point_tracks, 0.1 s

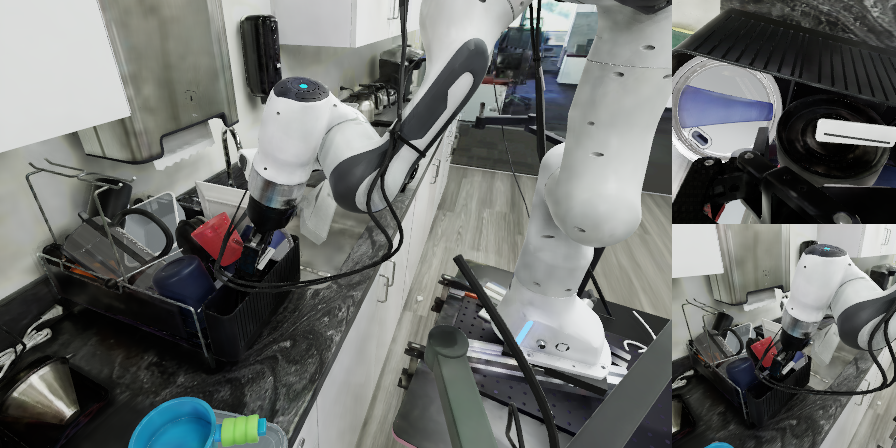R -151 66 682, -32 70 64, -20 61 -77, 88. Camera 741, 0 -85 -53
0: (269.1, 213.4, 0.605)
1: (266.6, 240.5, 0.723)
2: (245.5, 279.4, 0.640)

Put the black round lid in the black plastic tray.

0: (269.1, 213.3, 0.604)
1: (263.7, 246.8, 0.708)
2: (250.2, 271.4, 0.656)
